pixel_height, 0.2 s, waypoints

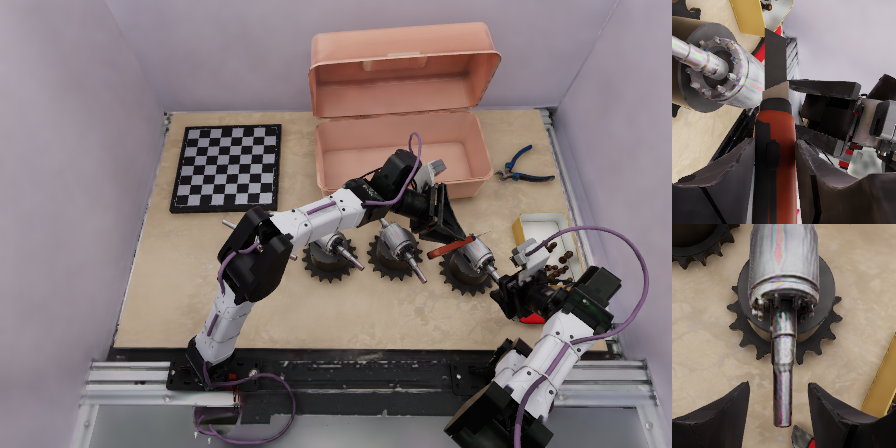R 332 878 309, -39 61 69, 86 -2 51, 44. L 228 810 400, 90 42 -13, 41 -91 -11, 31. Camera 977, -2 88 47, 100 3 0

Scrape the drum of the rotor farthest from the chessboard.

R504287098499501497500 L454235166499500500469
